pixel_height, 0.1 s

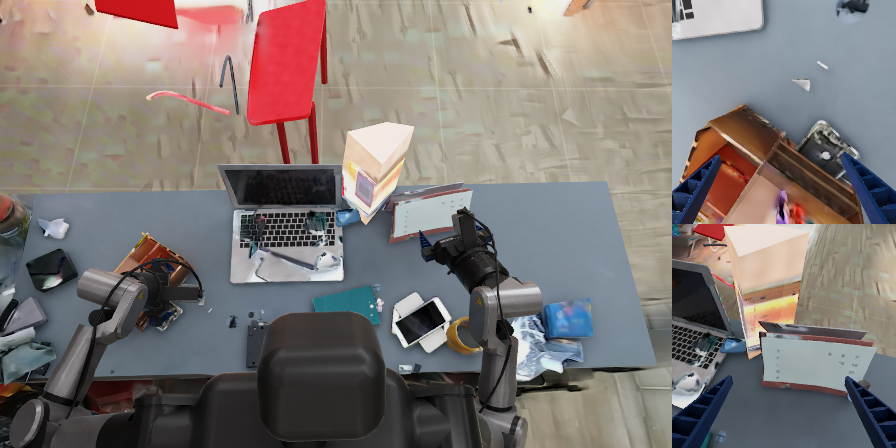R 254 1076 448, -25 56 79, 95 -1 31, 101. L -423 1226 336, 10 96 28, 0 28 -96, 101. Camera 1351, 0 92 39, 100 0 0

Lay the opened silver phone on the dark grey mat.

L169301098493523519500
